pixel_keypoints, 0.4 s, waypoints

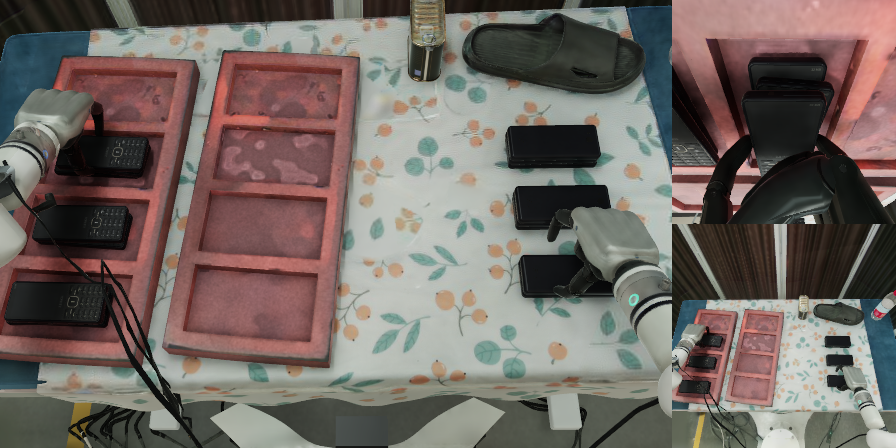R 288 53 894, -63 32 71, 2 -90 43, 65, tips -37 86 125, -51 139 138, -41 82 79, -53 83 61, -69 81 50. L -350 -105 998, 46 41 79, 7 -90 43, 54, tips 35 86 122, 58 130 138, 53 77 89, 60 78 64, 75 77 52. Camera 890, -4 -43 -90

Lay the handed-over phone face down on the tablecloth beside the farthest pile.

R809494492712577455703473462t500500500i500500500 L189315479265358475256409482t500500500
